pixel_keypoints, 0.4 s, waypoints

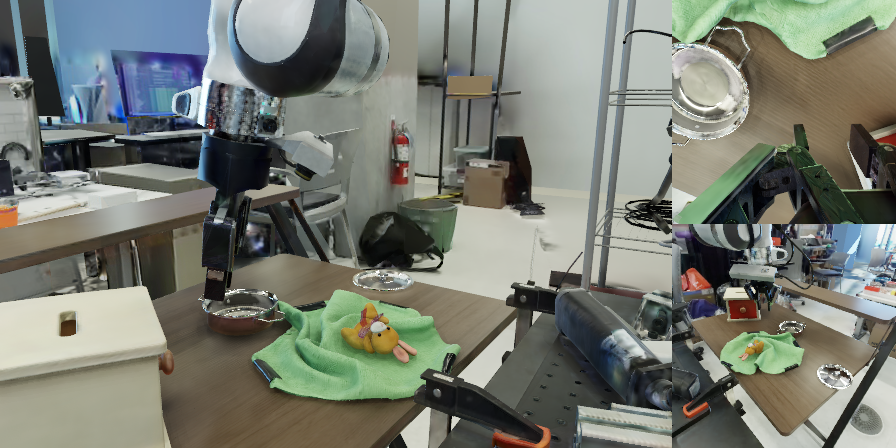R -130 65 648, -18 96 24, 2 24 -97, 34. Camera 315, 0 -97 -24

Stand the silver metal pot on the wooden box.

R389434614402567607383588612
